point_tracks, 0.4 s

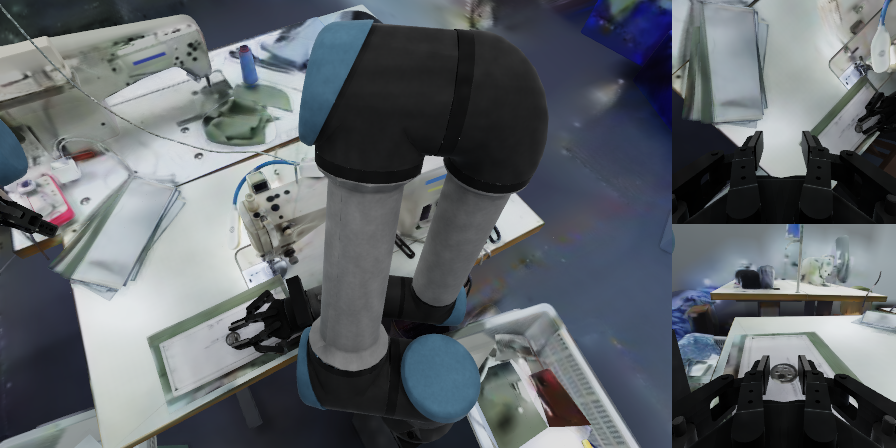R -192 222 774, -94 35 -1, -31 -82 47, 28. L -477 4 611, 26 37 89, 94 12 -32, 38. Camera 810, 0 -53 -85
0: (296.3, 313.7, 0.775)
1: (242.5, 346.4, 0.762)
2: (237.8, 323.3, 0.785)
10: (-52.7, 192.6, 0.504)
11: (47.5, 228.7, 0.602)
12: (22.3, 224.1, 0.621)

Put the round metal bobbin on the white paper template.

0: (276.4, 311.0, 0.770)
1: (225.9, 349.2, 0.760)
2: (219.9, 326.8, 0.783)
